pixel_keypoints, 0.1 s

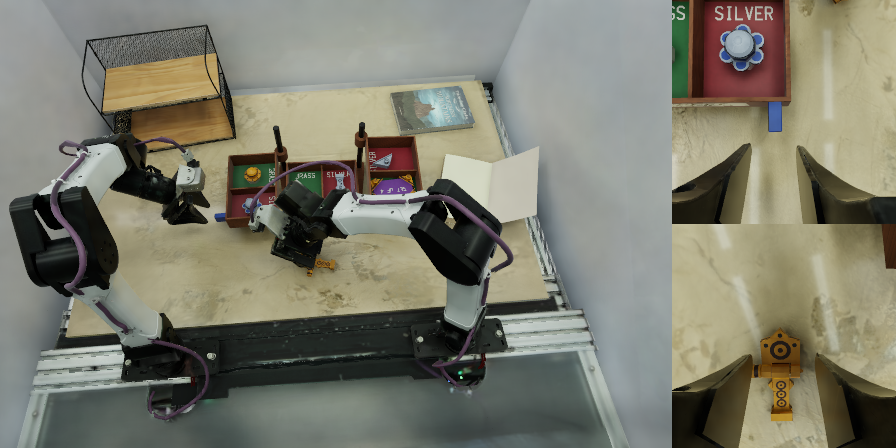R -82 68 938, -47 34 82, 19 -86 47, 53. L -299 -29 911, 78 25 58, 7 87 -48, 38. Camera 902, -1 -47 -88

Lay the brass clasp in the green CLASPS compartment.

R488525515462570512469526515 L315458500368499498370463502
